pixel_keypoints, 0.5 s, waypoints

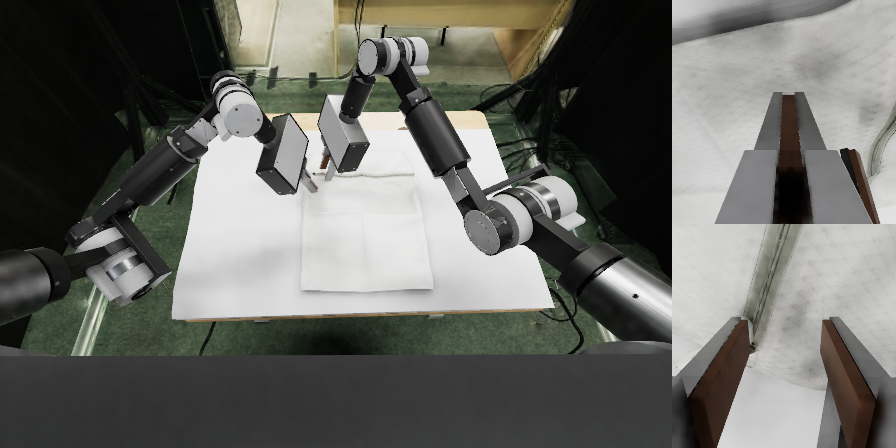R -23 -127 767, -28 51 81, 34 85 -41, 29. L -56 -86 753, 41 46 79, 15 -89 44, 0. Base. Head 0 60. Camera 650, 1 -50 -87

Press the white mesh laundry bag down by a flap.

R503364502485408501490428504 L451398502478441501478451501 B500499500 E500500
